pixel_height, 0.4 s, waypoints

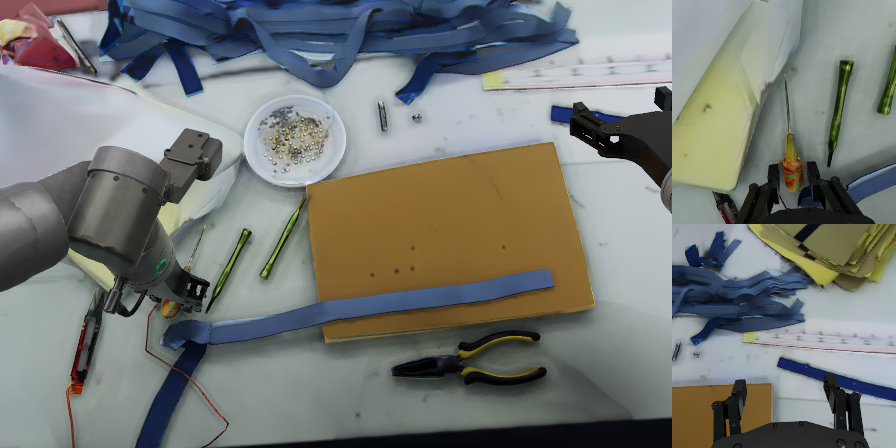R 265 691 368, -13 60 79, 98 -2 18, 72. L -168 838 225, 0 100 0, 95 0 -30, 27. Camera 856, 0 94 34, 100 0 0

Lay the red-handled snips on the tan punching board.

L140300055500494500501
